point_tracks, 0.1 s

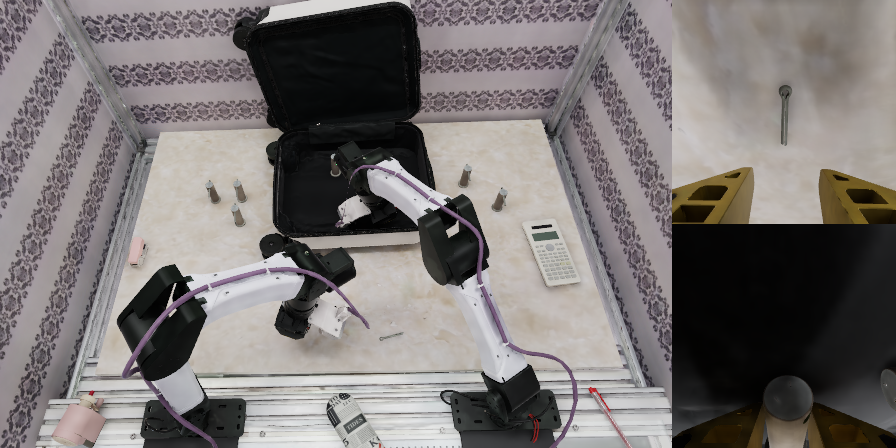R 118 -35 1131, 29 26 92, -36 -86 36, 20. L -86 200 964, -17 49 86, -28 81 -52, 31. Camera 977, -4 -54 -84
0: (373.7, 193.8, 1.021)
1: (387.7, 216.4, 1.124)
2: (381.2, 202.7, 1.139)
10: (300.5, 299.9, 0.861)
11: (290.4, 331.3, 0.951)
12: (298.4, 308.9, 0.977)

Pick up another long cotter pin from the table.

0: (373.7, 193.8, 1.021)
1: (386.1, 213.0, 1.128)
2: (382.8, 206.0, 1.135)
10: (301.6, 301.8, 0.865)
11: (293.1, 332.7, 0.956)
12: (301.0, 310.6, 0.982)
